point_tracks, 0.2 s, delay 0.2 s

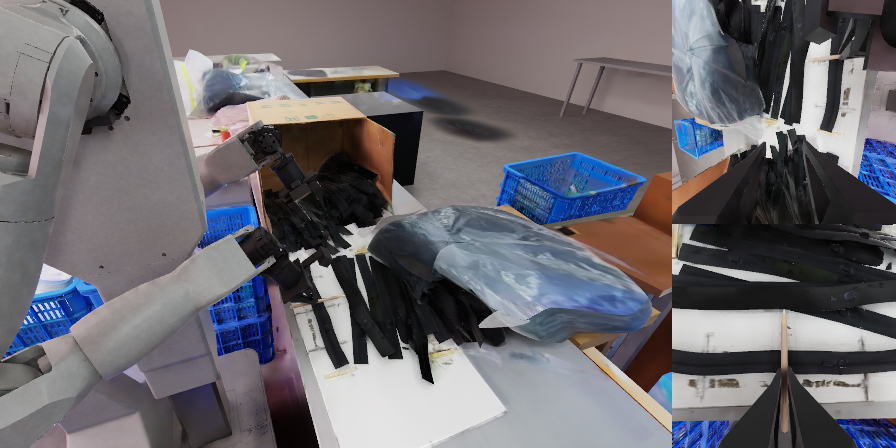R -57 180 819, 49 64 59, 30 51 -80, 7. L -51 -30 864, 51 77 38, -84 55 0, 43. Camera 628, 0 -84 -54
0: (282.9, 271.6, 0.748)
1: (311.0, 295.6, 0.830)
2: (313.7, 303.4, 0.808)
10: (289.2, 172.5, 0.818)
11: (305.2, 218.9, 0.864)
12: (326.3, 205.2, 0.864)

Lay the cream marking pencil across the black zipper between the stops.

0: (285.1, 275.4, 0.753)
1: (313.5, 299.7, 0.832)
2: (315.5, 305.6, 0.816)
